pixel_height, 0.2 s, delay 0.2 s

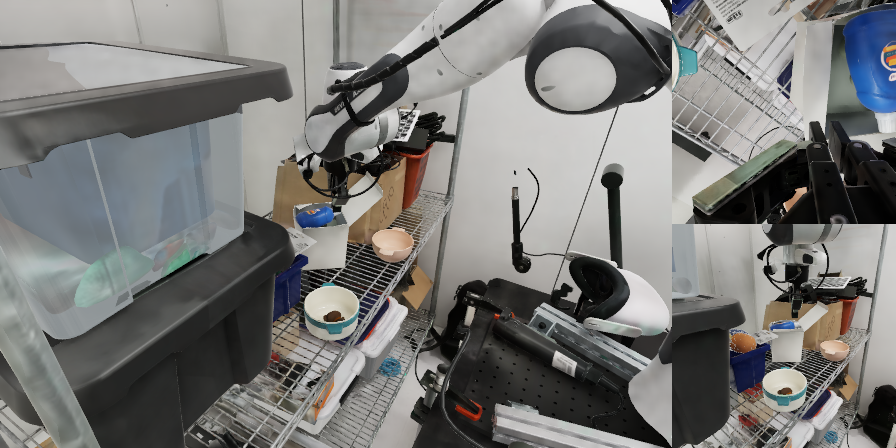R 1 439 868, -6 97 21, -20 -22 95, 10. Camera 650, 0 49 87, 100 0 0

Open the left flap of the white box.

R335194224497499513501
